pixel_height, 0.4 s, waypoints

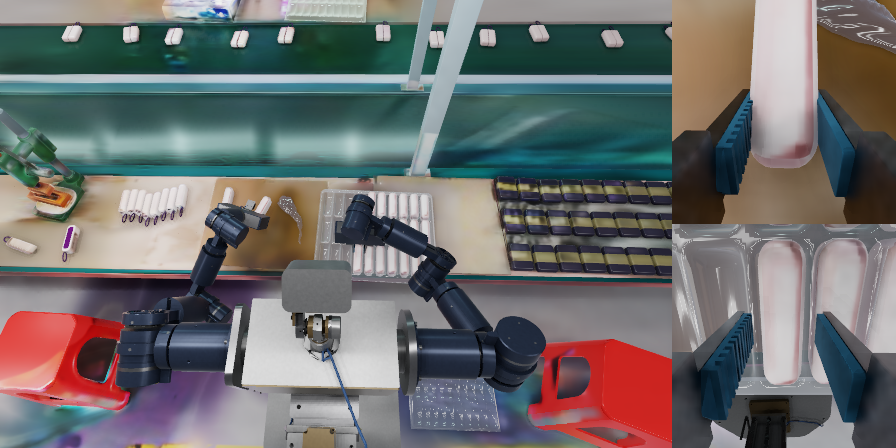R 57 1159 514, 0 100 0, 100 0 -8, 32. L -311 1167 660, 18 84 51, 94 1 -35, 28. Camera 1243, -2 88 47, 100 2 0

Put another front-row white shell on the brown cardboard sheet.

R358252068500499500499 L240205048504466498484
